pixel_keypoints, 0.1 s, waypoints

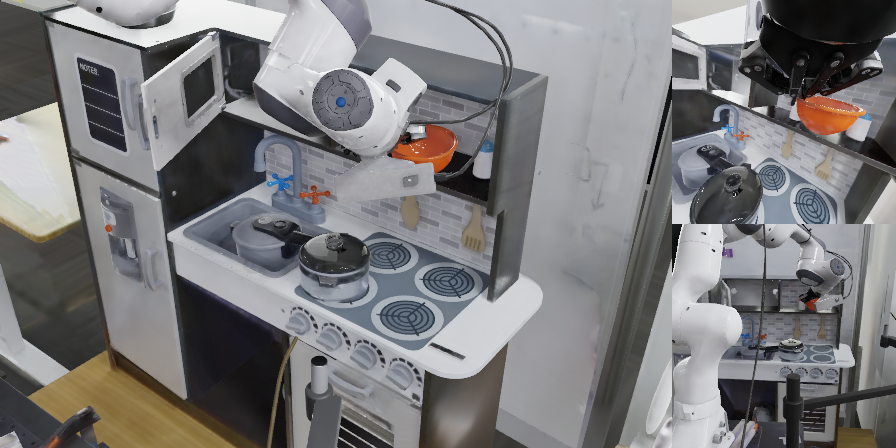R 84 -128 1195, 21 2 98, 97 -10 -21, 9. Camera 778, 0 -86 -52

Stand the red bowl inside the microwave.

R535357493541378493554375495
